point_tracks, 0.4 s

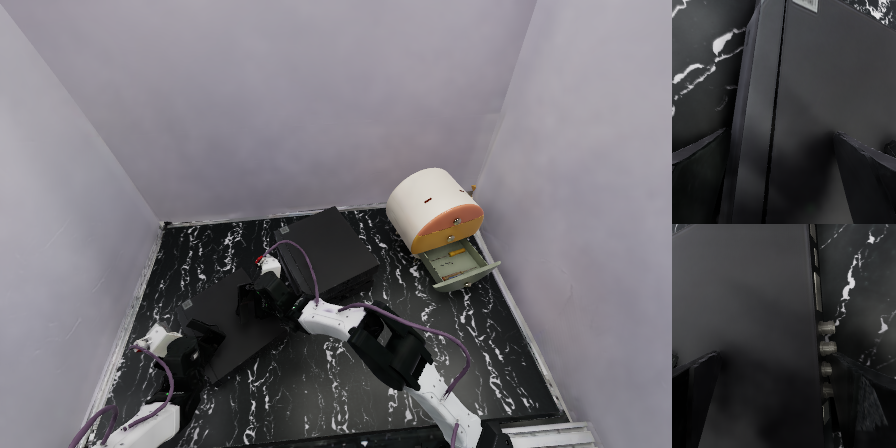R -236 232 906, -67 -3 75, 74 -10 66, 85. L -358 310 846, -40 -27 87, 62 -78 4, 85. Camera 873, -3 -65 -76
0: (275.7, 315.3, 0.816)
1: (236.3, 310.2, 0.871)
2: (269.9, 300.2, 0.940)
10: (203.9, 370.5, 0.741)
11: (214.9, 324.4, 0.848)
12: (189.8, 355.7, 0.844)

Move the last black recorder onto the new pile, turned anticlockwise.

0: (281.4, 312.5, 0.837)
1: (244.4, 307.4, 0.898)
2: (277.2, 298.7, 0.963)
10: (199.1, 375.8, 0.745)
11: (210.0, 332.1, 0.858)
12: (184.3, 364.2, 0.845)
